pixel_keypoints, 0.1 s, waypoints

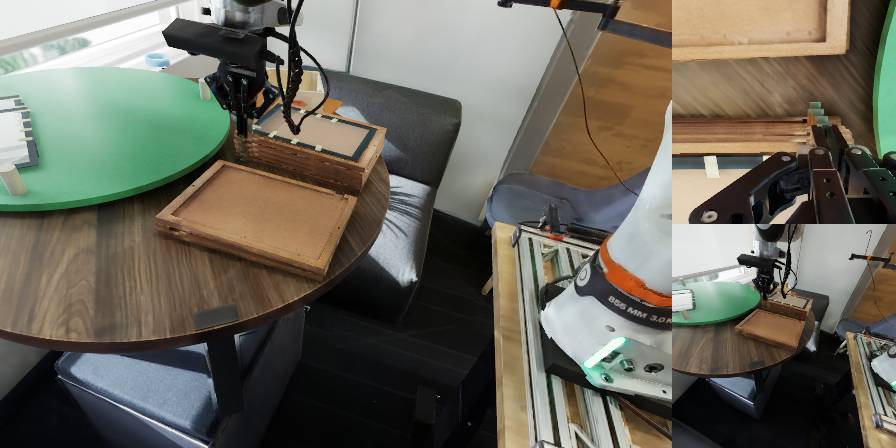R -159 -167 664, -12 76 64, -94 -29 18, 8. Camera 391, 12 -76 -65

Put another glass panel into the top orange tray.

R407253500416361501405357500
